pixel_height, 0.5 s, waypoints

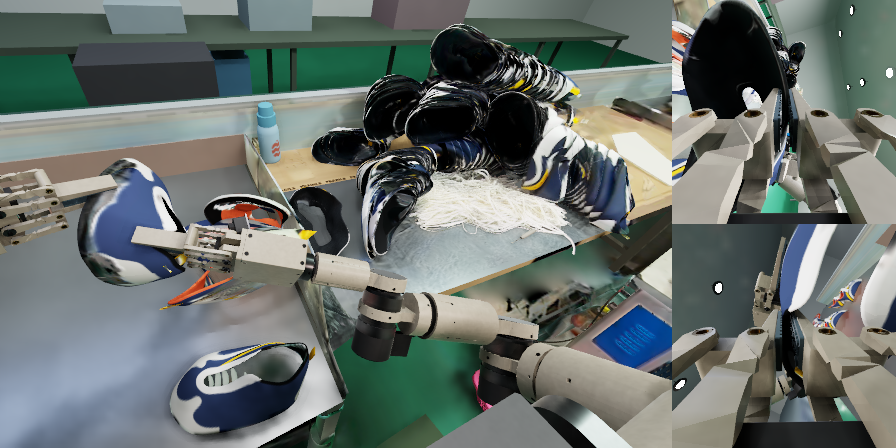R -194 295 263, -97 -23 -5, -23 92 32, 7. L -262 263 311, 70 12 70, 25 -96 -8, 5. Base. Head -26 45. Camera 631, 6 69 72, 100 -9 0

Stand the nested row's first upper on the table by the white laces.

R150240337500500500493 L101189368500500500529 E501500
